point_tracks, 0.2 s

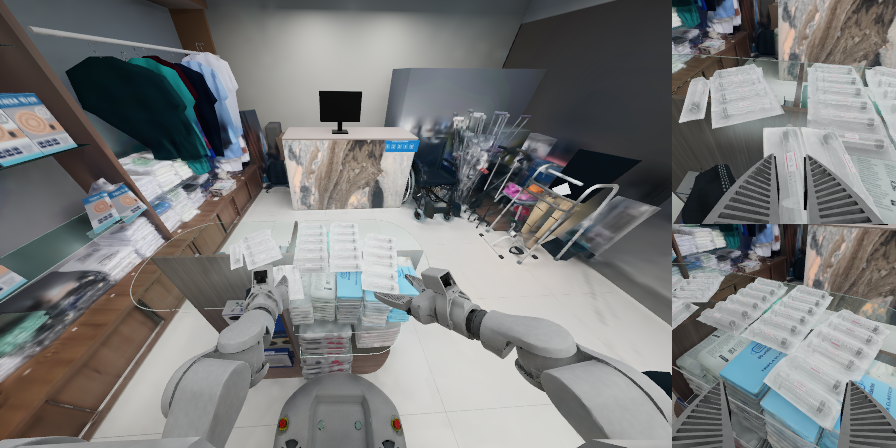R 179 195 593, -41 0 91, 87 -31 39, 119. L -197 189 640, -14 -5 99, 99 -9 13, 27. Base. Camera 632, 1 -78 -62
0: (424.4, 299.7, 0.483)
1: (375.3, 295.8, 0.566)
2: (408.4, 276.7, 0.620)
10: (271.0, 294.6, 0.521)
11: (285.3, 278.7, 0.643)
12: (271.1, 280.5, 0.637)
base: (0.000, 0.000, 0.000)

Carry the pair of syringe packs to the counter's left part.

10: (270.2, 292.2, 0.514)
11: (284.2, 276.6, 0.635)
12: (271.1, 278.3, 0.630)
